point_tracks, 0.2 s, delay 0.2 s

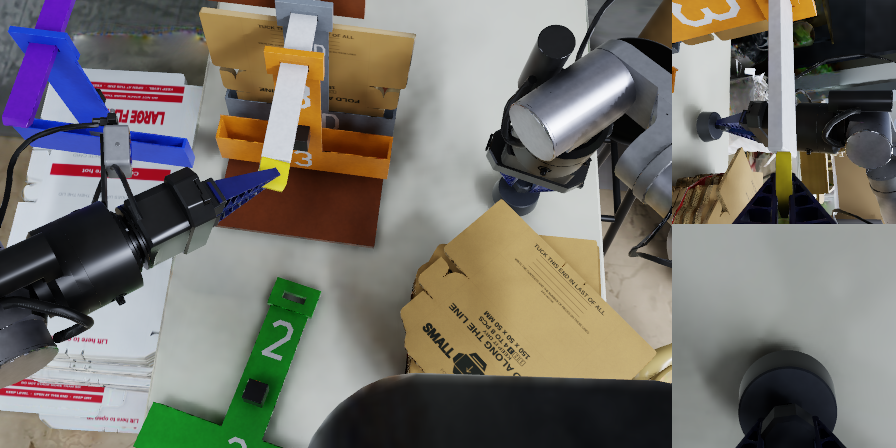R 256 -56 913, 8 16 98, 93 33 -13, 27. L -68 -49 675, 79 -47 40, 28 -31 -91, 8. Camera 891, 0 -36 -93
0: (542.4, 161.0, 0.795)
1: (506.2, 177.7, 0.916)
2: (539.5, 188.7, 0.910)
10: (163.1, 231.8, 0.627)
11: (271.1, 170.3, 0.663)
12: (265.9, 180.7, 0.688)

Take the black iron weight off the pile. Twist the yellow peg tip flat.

0: (538.5, 162.3, 0.803)
1: (512.5, 181.3, 0.923)
2: (526.5, 185.9, 0.920)
10: (166.1, 236.8, 0.635)
11: (271.1, 171.9, 0.666)
12: (269.4, 179.8, 0.684)
